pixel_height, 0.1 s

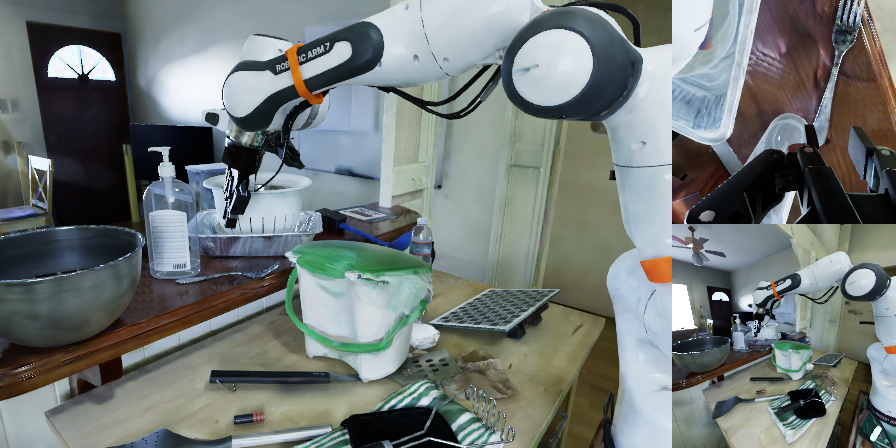R -206 226 829, -28 95 16, 34 26 -91, 30. Camera 518, 1 27 96, 100 -2 0

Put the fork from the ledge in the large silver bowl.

R236229269500495500499
